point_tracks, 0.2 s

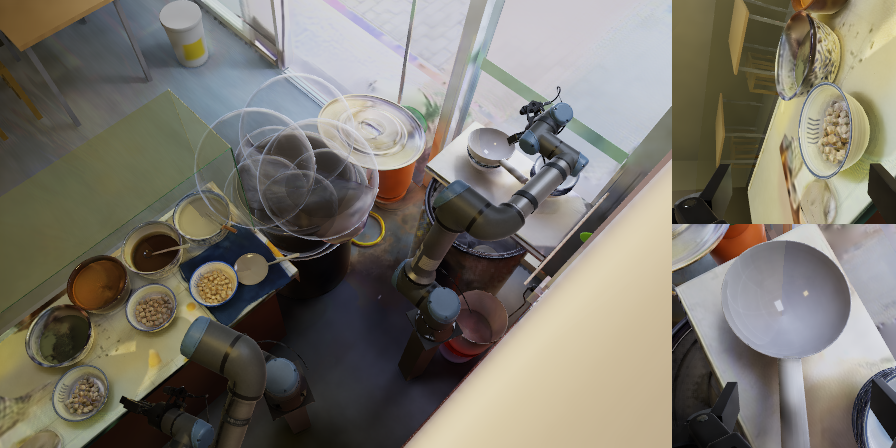R 711 -323 2060, -12 13 98, 95 -28 15, 87. L -641 555 1672, -85 -17 49, 39 41 82, 88. Camera 1993, 0 -47 -88
0: (534.8, 130.9, 1.942)
1: (507.3, 143.8, 2.052)
2: (532.2, 136.9, 2.068)
10: (158.1, 414.3, 1.612)
11: (143.5, 403.3, 1.716)
12: (119.3, 398.5, 1.627)

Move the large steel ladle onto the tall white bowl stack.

0: (530.4, 144.5, 2.010)
1: (503.2, 153.9, 2.121)
2: (527.5, 147.2, 2.137)
10: (158.1, 414.3, 1.613)
11: (143.5, 403.4, 1.716)
12: (119.3, 398.5, 1.628)
